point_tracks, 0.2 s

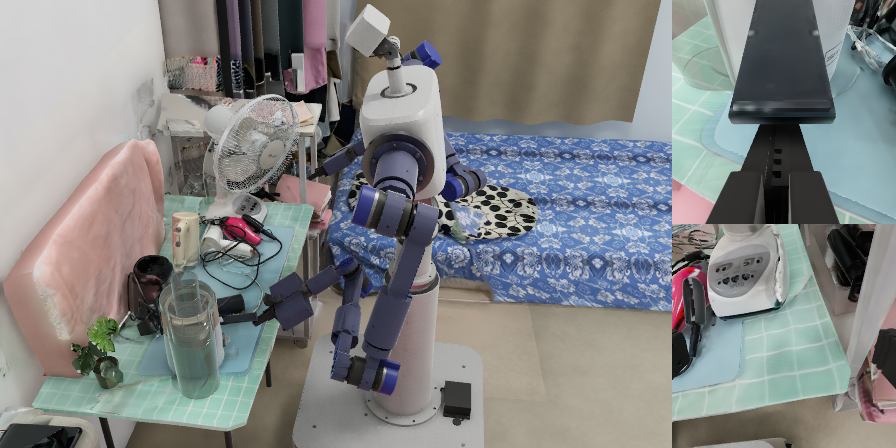R -69 -171 2421, -83 42 37, 24 -34 91, 82. L -208 258 1907, -84 53 11, -24 -54 80, 0. Base. Camera 1388, 0 -83 -56
0: (345.0, 157.0, 2.376)
1: (311.3, 177.6, 2.375)
2: (319.3, 169.1, 2.468)
10: (295.5, 297.8, 1.894)
11: (257.1, 318.9, 1.915)
12: (258.3, 323.8, 1.899)
base: (0.000, 0.000, 0.000)

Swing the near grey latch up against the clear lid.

0: (345.0, 157.0, 2.376)
1: (311.3, 177.5, 2.375)
2: (319.2, 169.1, 2.468)
10: (294.9, 292.0, 1.881)
11: (256.3, 313.2, 1.903)
12: (257.4, 318.1, 1.887)
base: (0.000, 0.000, -0.001)
